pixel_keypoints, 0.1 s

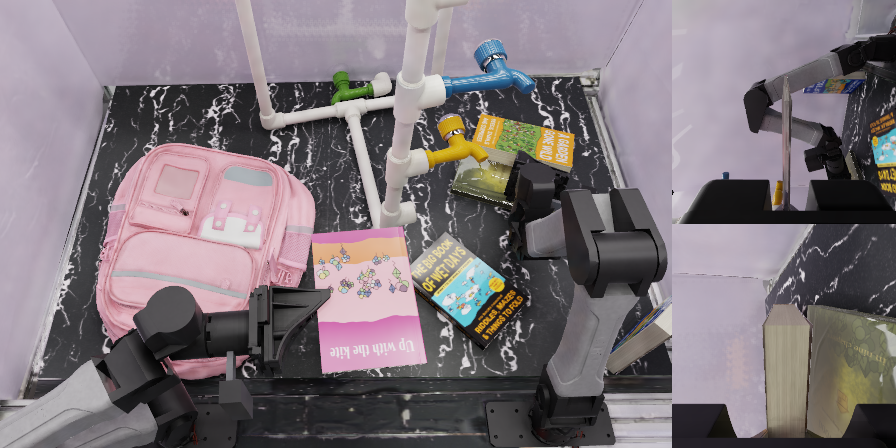R 366 -128 1104, 41 -59 70, -5 75 66, 26. L -19 94 727, 100 -7 2, 2 52 86, 3. Camera 953, -3 -51 -86

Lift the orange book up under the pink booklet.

R672443482686380482683392468 L395616500486610497485601503
